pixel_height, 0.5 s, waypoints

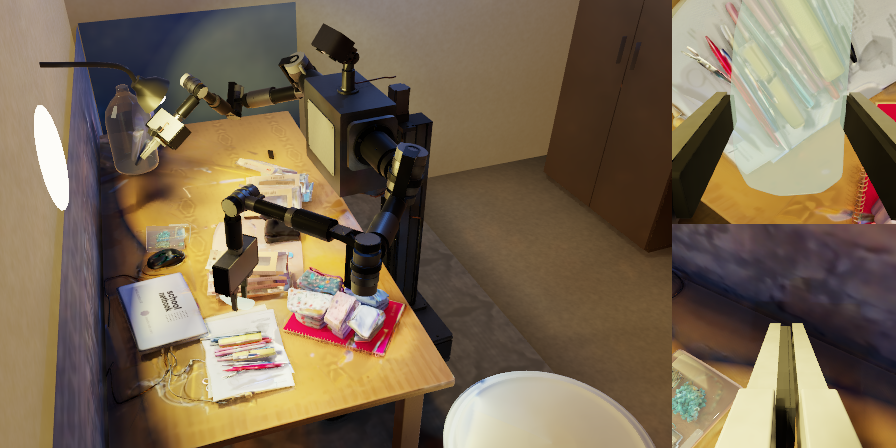R -653 1028 1921, -64 57 -51, -68 -10 73, 0. L -255 1112 1267, -2 100 -2, 37 2 93, 42. Base. Head 9 52. Camera 1300, 0 56 83, 100 0 0

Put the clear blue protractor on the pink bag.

R145155272 L240247187498570499458 B500500500 E499500
